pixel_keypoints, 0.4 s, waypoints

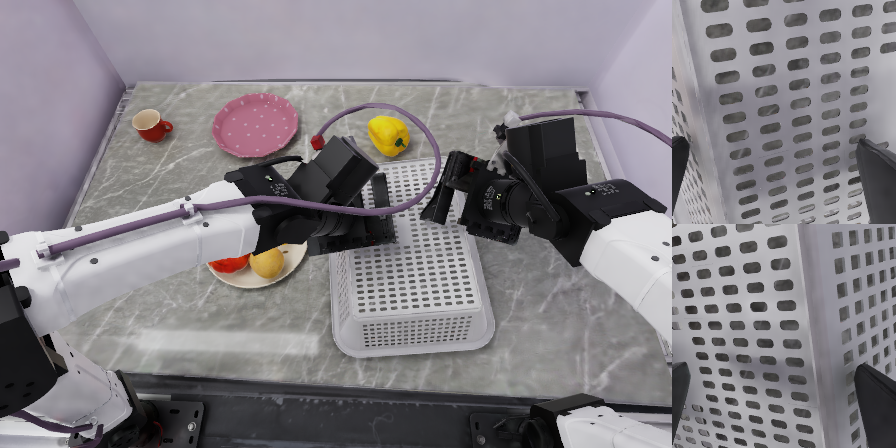R 182 -8 613, -27 -12 96, 92 25 29, 86. L 44 23 622, 41 0 91, 90 -17 -40, 86. Camera 680, -3 -49 -87

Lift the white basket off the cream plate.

R654525546569494511618515538 L511521516578494490519514511
